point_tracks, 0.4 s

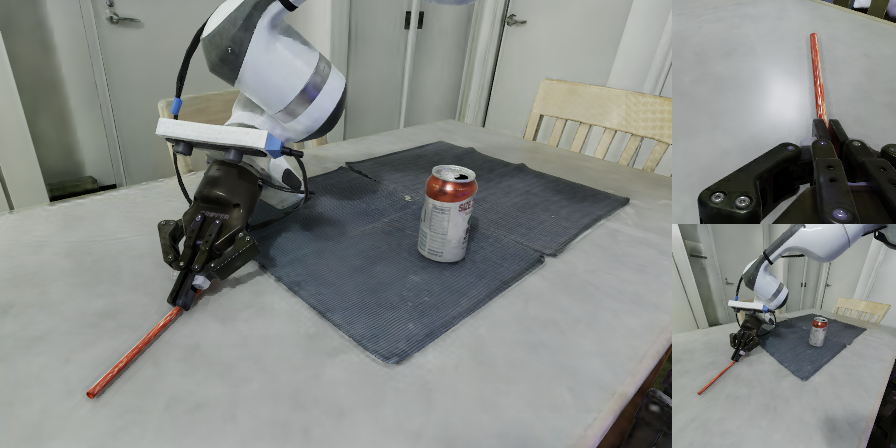R -170 80 484, -26 85 -46, -95 -15 26, 7. Camera 317, 4 -89 -46
0: (223.1, 206.2, 0.539)
1: (192.4, 298.7, 0.480)
2: (171.5, 294.0, 0.487)

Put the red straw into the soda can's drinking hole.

0: (247.1, 141.4, 0.510)
1: (219.7, 236.8, 0.465)
2: (203.3, 234.0, 0.471)
